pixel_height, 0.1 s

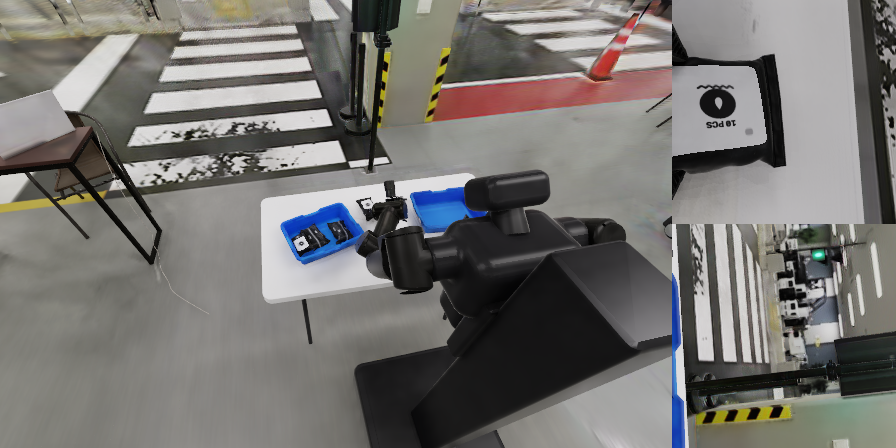R 564 862 834, -27 1 96, 96 11 27, 104. L 167 1037 1009, -41 68 60, 91 25 34, 66. Camera 1059, 0 75 67, 100 0 0

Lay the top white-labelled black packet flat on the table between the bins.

L370211022500500500518
